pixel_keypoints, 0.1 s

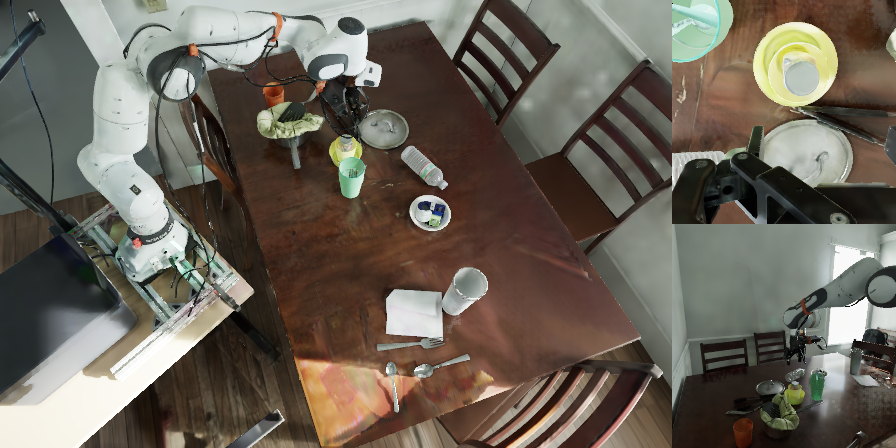R 40 -354 1391, 1 42 91, -59 -73 34, 89. Camera 1296, 1 -46 -89

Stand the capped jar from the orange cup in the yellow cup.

R511299500520357497501324499
